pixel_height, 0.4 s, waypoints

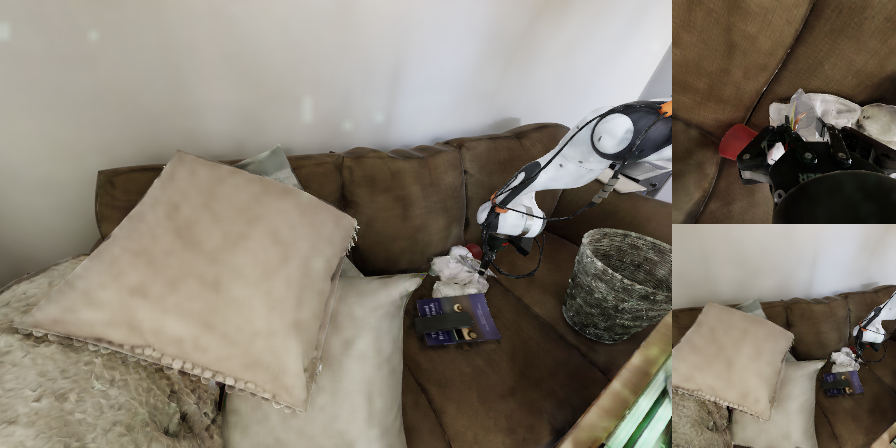R 595 742 816, -4 100 -5, -59 -6 -80, 47. Camera 944, 3 57 82, 100 -6 0

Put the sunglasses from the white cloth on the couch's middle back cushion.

R482270203499499501453
